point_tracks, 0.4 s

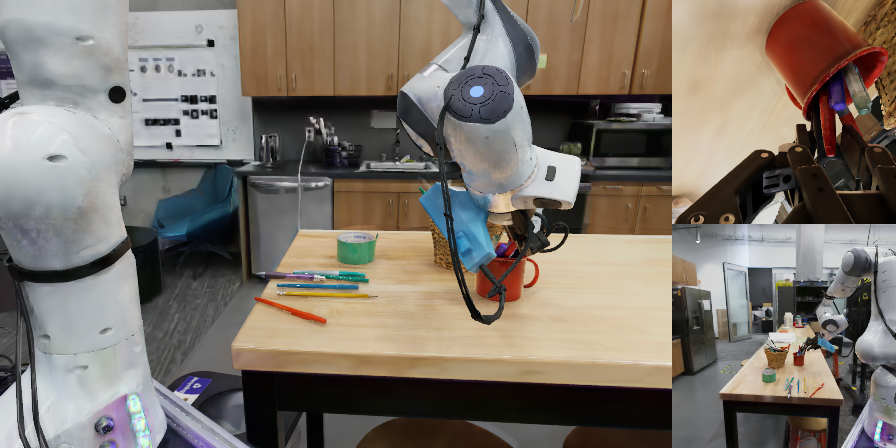R 290 25 720, 43 47 77, -35 -71 62, 27. Camera 337, -1 -96 -27
0: (509.0, 201.7, 0.627)
1: (528.3, 250.9, 0.705)
2: (510.6, 229.1, 0.734)

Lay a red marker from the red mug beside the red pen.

0: (509.1, 204.5, 0.636)
1: (527.2, 252.0, 0.716)
2: (509.9, 230.7, 0.744)
